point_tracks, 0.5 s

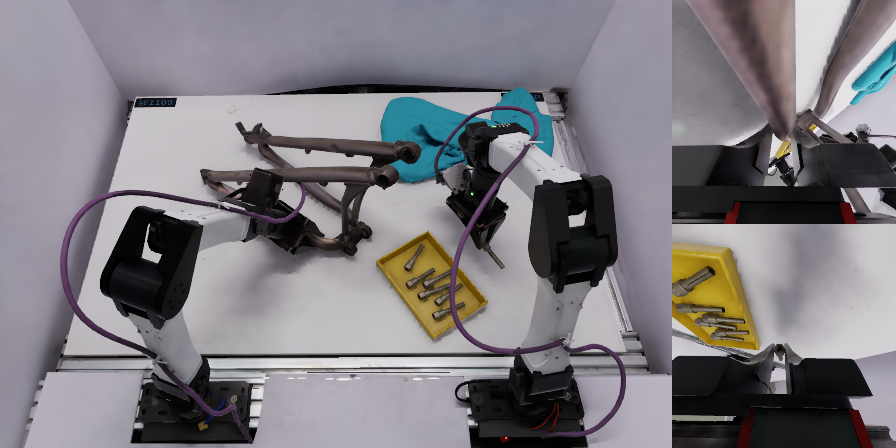R 301 32 1008, -1 62 79, 82 -45 35, 17. L -49 32 1057, 46 13 88, 50 -85 -14, 28. Camera 953, -2 -51 -86
0: (495.8, 201.7, 0.914)
1: (474.0, 243.4, 1.002)
2: (486.9, 235.2, 1.015)
10: (283.4, 232.5, 0.951)
11: (319.2, 229.1, 1.053)
12: (308.3, 247.8, 1.060)

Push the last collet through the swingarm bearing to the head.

0: (502.5, 210.2, 0.866)
1: (478.4, 248.3, 0.961)
2: (481.5, 240.9, 0.972)
10: (282.4, 230.2, 0.951)
11: (314.9, 232.2, 1.056)
12: (310.4, 240.0, 1.059)
